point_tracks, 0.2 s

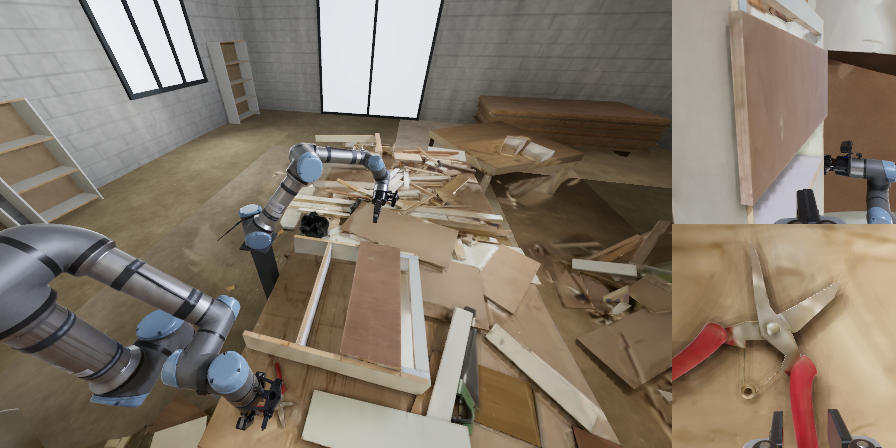R -240 560 707, 0 77 64, -18 63 -76, 31. L 194 -17 1134, -24 82 -51, -5 -54 -84, 0. Camera 929, 0 -77 -64
0: (248.4, 394.7, 0.630)
1: (261.5, 396.2, 0.726)
2: (254.4, 416.4, 0.688)
10: (378.8, 201.7, 1.196)
11: (375.5, 219.4, 1.126)
12: (375.1, 221.7, 1.143)

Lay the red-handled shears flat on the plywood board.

0: (253.0, 397.6, 0.647)
1: (265.2, 398.6, 0.743)
2: (258.6, 418.7, 0.704)
